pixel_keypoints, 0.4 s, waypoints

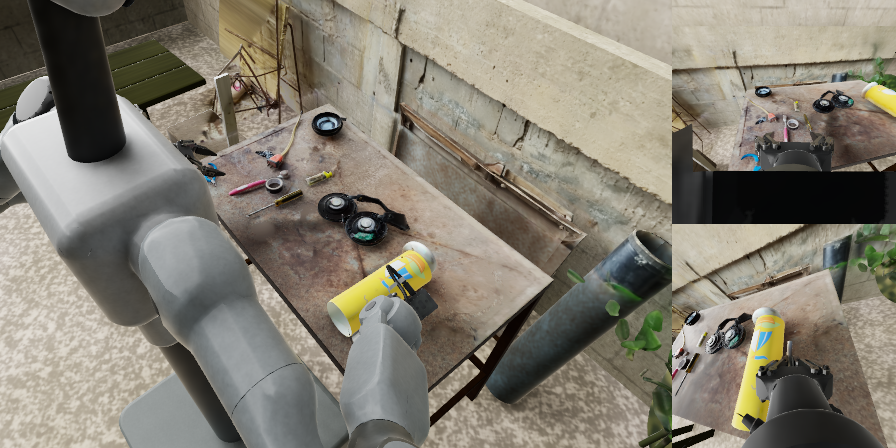R 153 192 996, 21 8 97, 62 76 -19, 11. L -318 -162 1202, 74 13 66, 42 68 -60, 89. Camera 926, 0 -66 -75

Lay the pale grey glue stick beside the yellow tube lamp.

R561637514562625511568635513
